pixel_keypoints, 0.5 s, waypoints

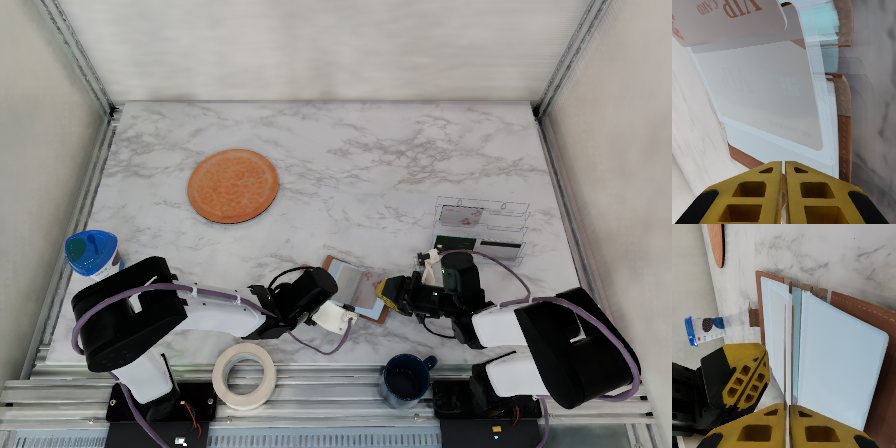R 90 139 968, -84 -7 54, 40 60 69, 0. L -24 134 995, 35 -14 93, -42 86 28, 0. Camera 944, 1 -51 -86

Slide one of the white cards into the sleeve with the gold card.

R593613504538598507540603502 L465621504485607505491592504
